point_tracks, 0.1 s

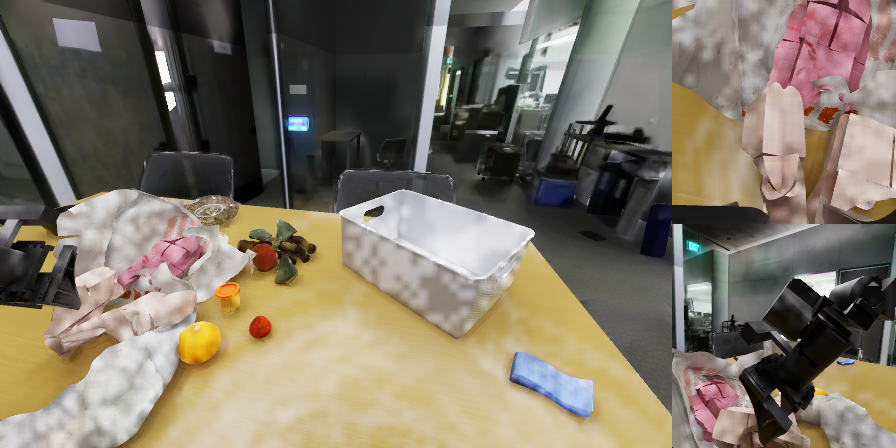R -513 148 502, 6 41 91, 100 0 -7, 72. Camera 454, 0 -90 -45
0: (-28.1, 293.6, 0.393)
1: (31.7, 304.7, 0.505)
2: (78.6, 305.8, 0.499)

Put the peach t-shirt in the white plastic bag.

0: (-8.3, 300.9, 0.417)
1: (43.5, 307.7, 0.530)
2: (89.8, 309.1, 0.525)
